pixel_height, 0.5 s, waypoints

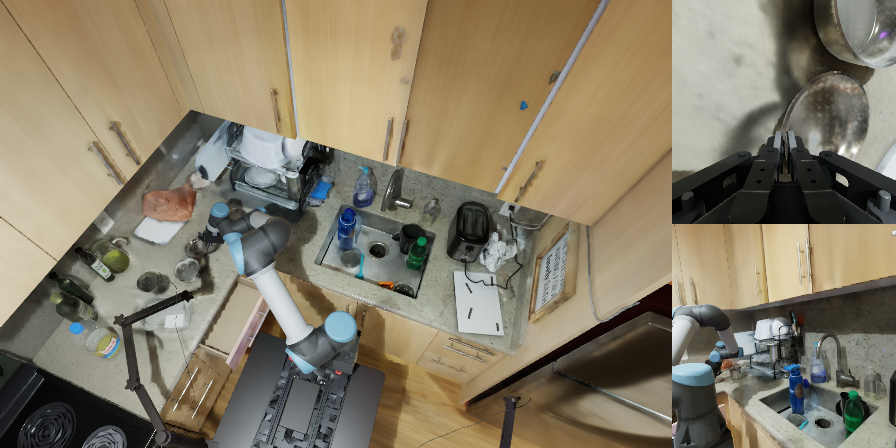R -626 1671 964, -41 91 -7, -90 -41 -15, 4. Camera 1876, 0 84 54, 100 0 0

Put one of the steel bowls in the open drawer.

R213250276499459504497
